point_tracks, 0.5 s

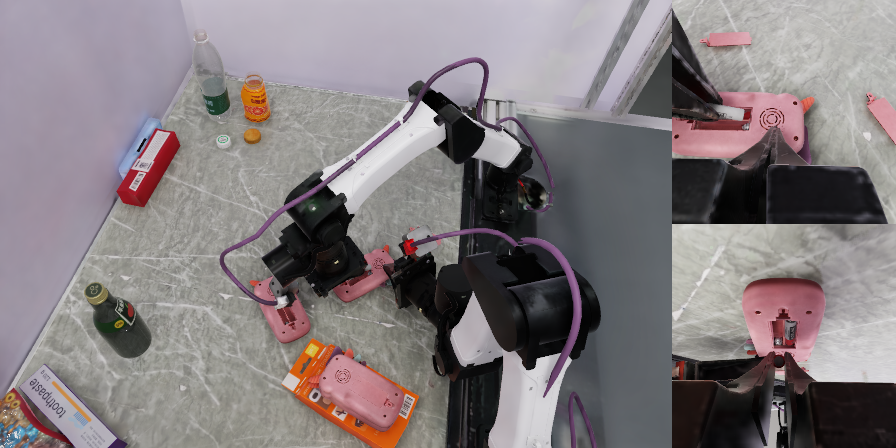R 35 85 927, 15 49 86, -53 -69 49, 9. L 96 80 945, -52 -55 65, 84 -44 31, 0. Camera 850, 1 -59 -81
0: (346.3, 240.3, 0.824)
1: (359.8, 277.1, 0.919)
2: (350.8, 265.1, 0.934)
10: (430.1, 310.2, 0.867)
11: (392.6, 264.9, 0.948)
12: (383.8, 270.0, 0.942)

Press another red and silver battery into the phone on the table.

0: (346.3, 244.6, 0.833)
1: (357.7, 279.1, 0.930)
2: (351.7, 270.9, 0.940)
10: (429.9, 310.7, 0.867)
11: (393.0, 266.4, 0.951)
12: (384.1, 271.3, 0.945)
